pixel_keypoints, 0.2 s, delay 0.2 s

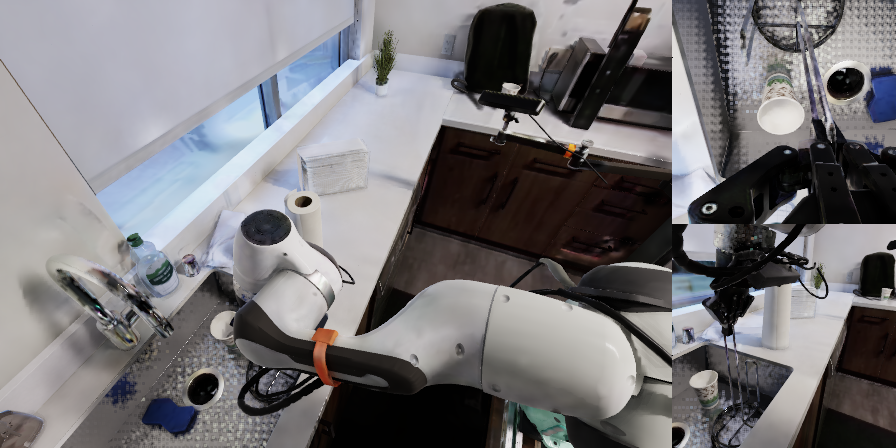R -187 203 705, -26 59 77, -43 64 -64, 5. Camera 805, 0 -70 -71

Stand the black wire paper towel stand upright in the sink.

R421601501426617519408653482
